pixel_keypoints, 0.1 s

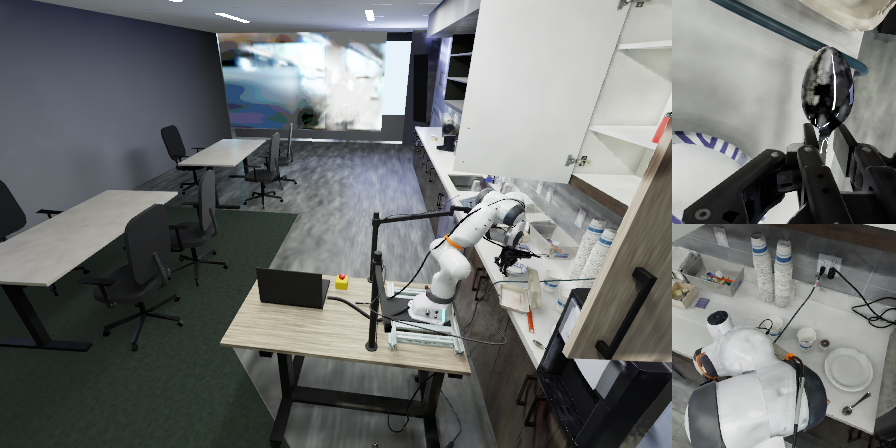R 1017 278 1914, 0 89 46, -100 -1 1, 19. Camera 1191, 0 -89 -46

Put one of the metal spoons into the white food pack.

R668546479668572478664572479
